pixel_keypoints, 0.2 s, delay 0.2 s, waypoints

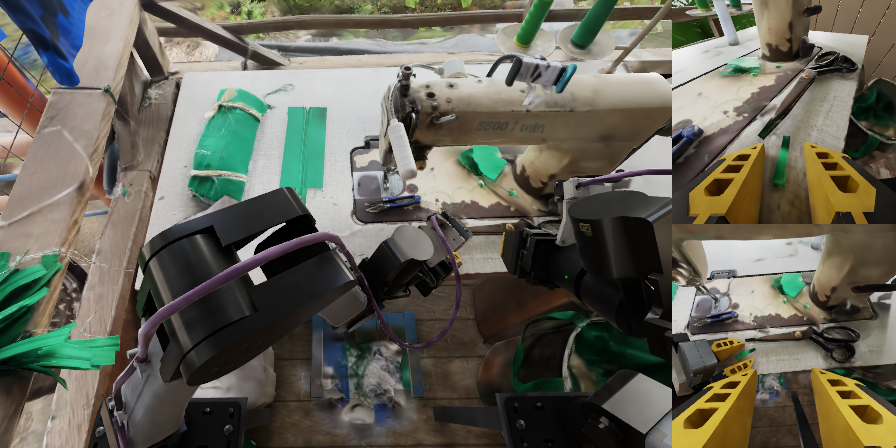R 279 24 481, 3 -28 96, 100 2 -2, 49. L 192 41 606, 76 -26 60, 56 73 -39, 35. Camera 566, 0 -47 -88

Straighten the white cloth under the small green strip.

R756579499670525500723526499 L560575515604549532597536510
